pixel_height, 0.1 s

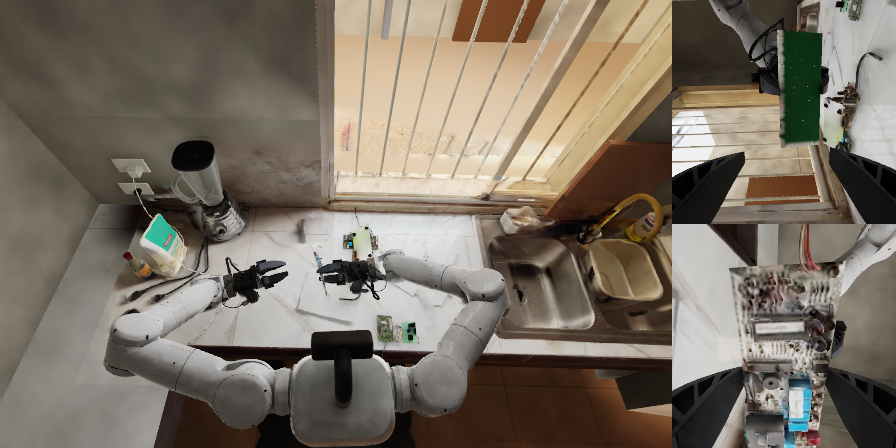R -42 1069 507, -99 11 -9, -10 -99 -4, 61. L -165 1045 510, 94 1 33, -2 100 1, 82. Camera 1229, 1 83 55, 100 -1 0

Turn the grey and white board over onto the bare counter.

R317280150506504470470 L275267193501499500501
